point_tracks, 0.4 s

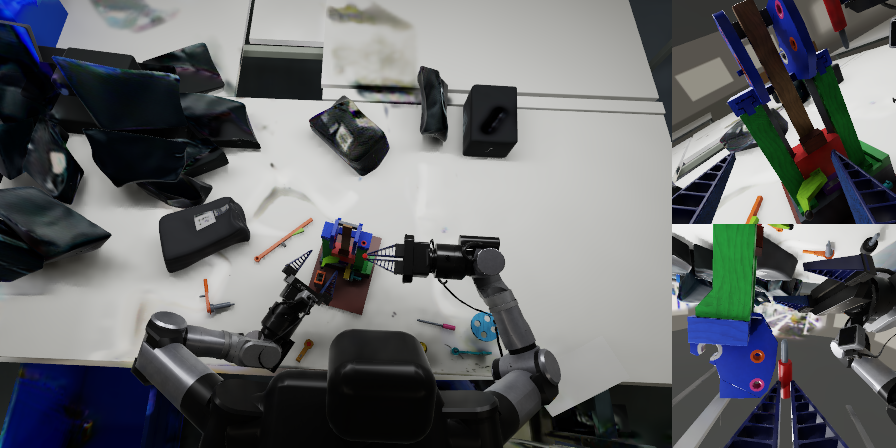R 88 86 1070, -98 -4 19, -9 96 -25, 11. L -36 108 1163, 58 -78 24, 75 62 22, 93. Camera 1298, 2 -38 -93
0: (418.2, 260.2, 1.047)
1: (370.9, 251.4, 1.074)
2: (370.1, 263.4, 1.066)
10: (297.2, 298.3, 1.135)
11: (338.3, 275.0, 1.175)
12: (307.7, 250.6, 1.150)

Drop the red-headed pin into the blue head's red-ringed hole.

0: (416.0, 250.8, 1.055)
1: (370.6, 235.8, 1.070)
2: (368.8, 243.0, 1.063)
10: (315.4, 312.6, 1.119)
11: (353.5, 282.9, 1.156)
12: (320.2, 263.4, 1.119)
